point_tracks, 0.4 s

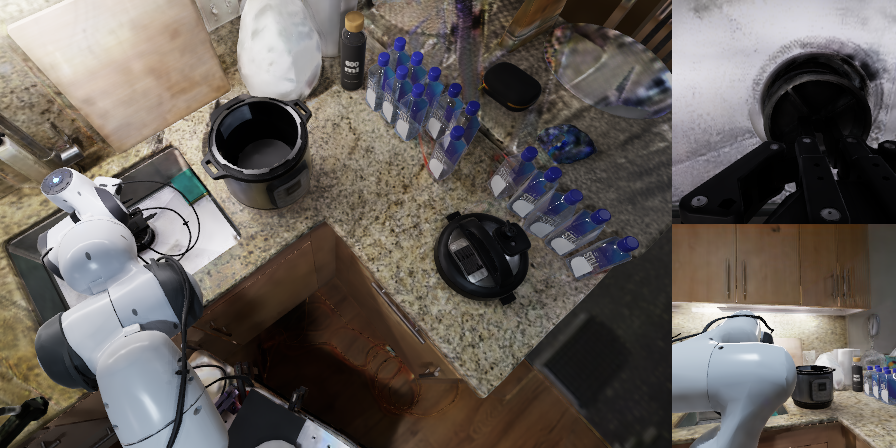R -606 24 1109, -4 33 94, -79 56 -23, 12. Camera 1068, 0 -39 -92
0: (112.0, 218.3, 0.996)
1: (138.3, 228.9, 1.113)
2: (128.3, 235.1, 1.106)

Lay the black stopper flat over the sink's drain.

0: (112.0, 219.1, 0.997)
1: (136.8, 230.8, 1.113)
2: (129.9, 235.2, 1.108)
